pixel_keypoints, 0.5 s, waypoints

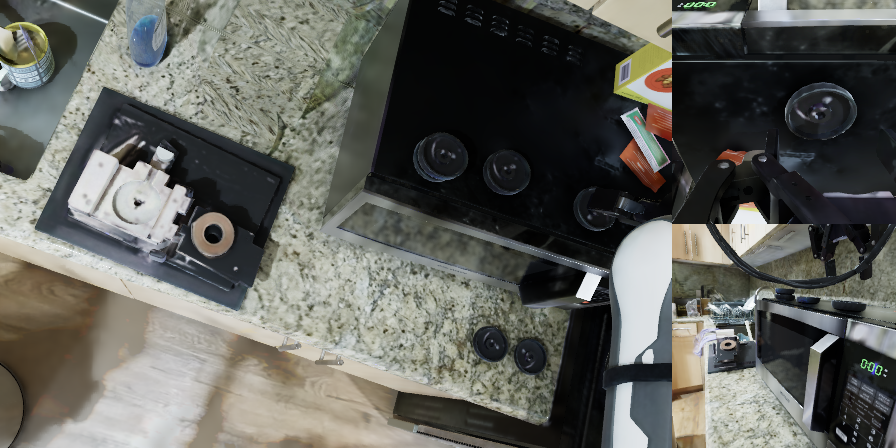R 362 -17 785, -14 -13 98, -94 -30 -17, 72. Camera 1006, 24 -21 -95

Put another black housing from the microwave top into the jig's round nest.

R844494506809494504751463505
